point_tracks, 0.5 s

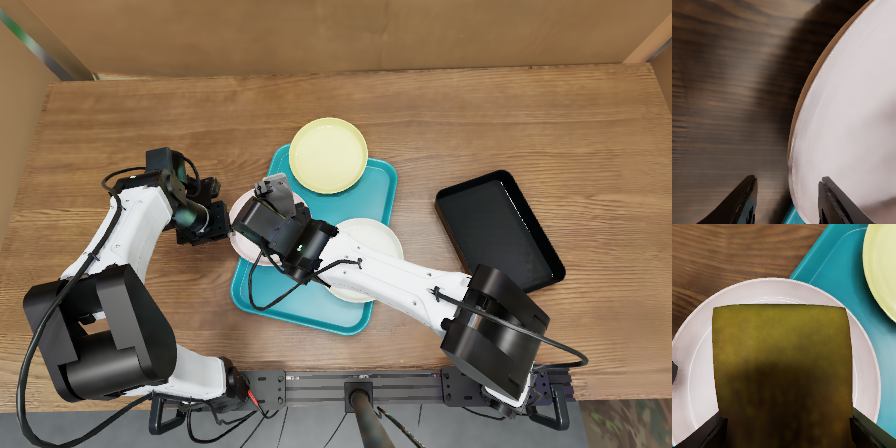R -115 -10 719, -29 -26 92, 93 -31 21, 48. L -235 19 766, 22 26 94, 96 -24 -15, 31. Camera 788, -2 -33 -94
0: (288.4, 237.1, 0.608)
1: (261.0, 224.3, 0.712)
2: (294.1, 213.8, 0.726)
10: (190.2, 217.3, 0.653)
11: (235.1, 230.1, 0.762)
12: (213.1, 235.8, 0.770)

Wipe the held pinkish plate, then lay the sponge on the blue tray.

0: (288.4, 237.2, 0.608)
1: (270.7, 221.3, 0.716)
2: (284.7, 216.9, 0.722)
10: (195.2, 217.9, 0.668)
11: (239.3, 229.8, 0.777)
12: (217.5, 235.7, 0.785)
